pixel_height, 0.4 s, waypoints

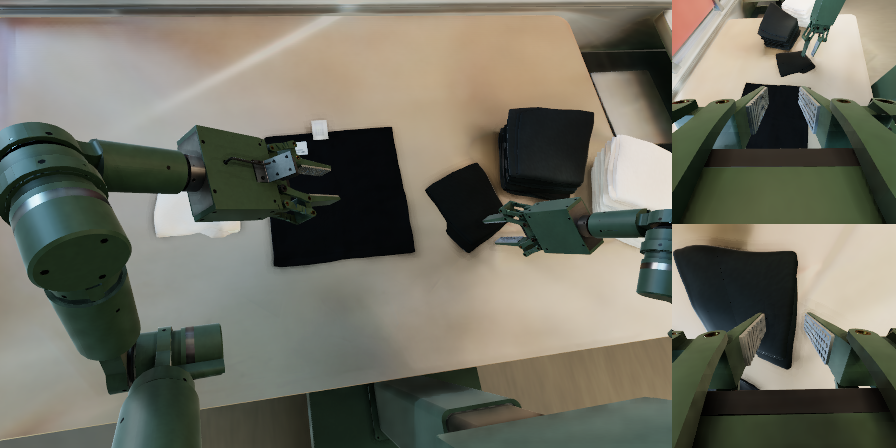R 450 743 241, -18 95 25, 56 31 -77, 48. L 41 502 224, 68 68 28, 29 10 -95, 39. Camera 774, 11 95 31, 99 -12 0

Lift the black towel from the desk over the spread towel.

R495230027500500501501 L324185272500500500501
